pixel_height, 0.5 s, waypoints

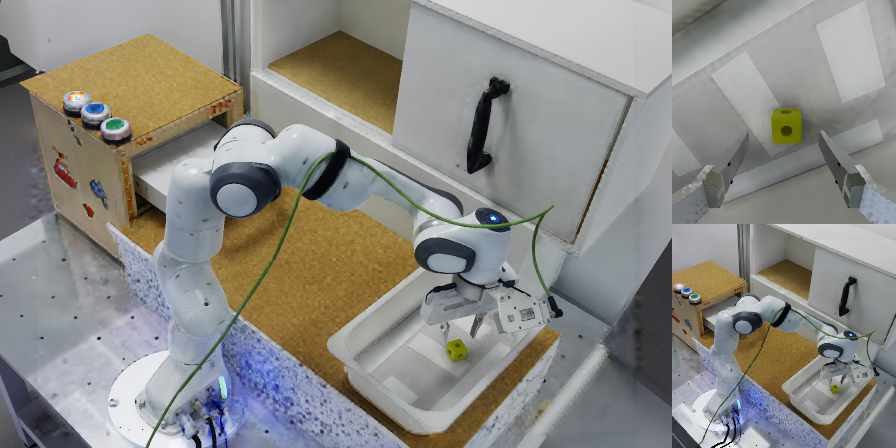R 332 1197 1012, -2 100 -1, 94 2 35, 66. Camera 1264, 4 66 75, 100 -6 0

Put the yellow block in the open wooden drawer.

R457349026501500498490
